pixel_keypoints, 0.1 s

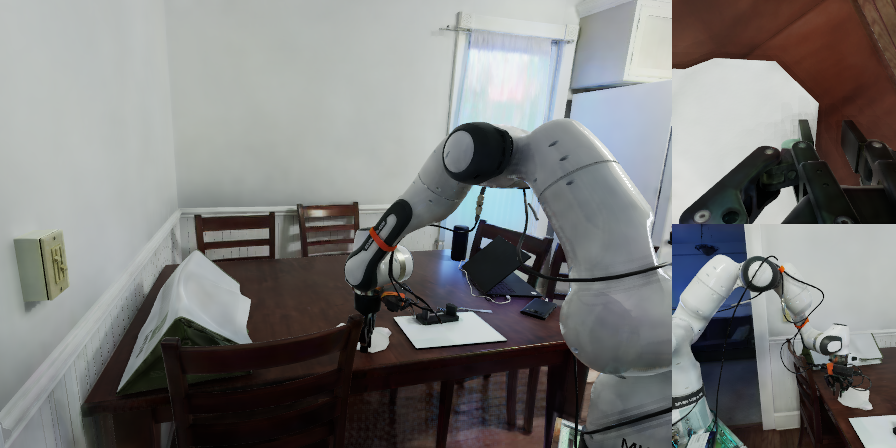R 85 349 1080, -2 98 21, -34 19 -92, 28. Camera 598, 2 -98 -22

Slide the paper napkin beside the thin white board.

R531622501533673504527687497
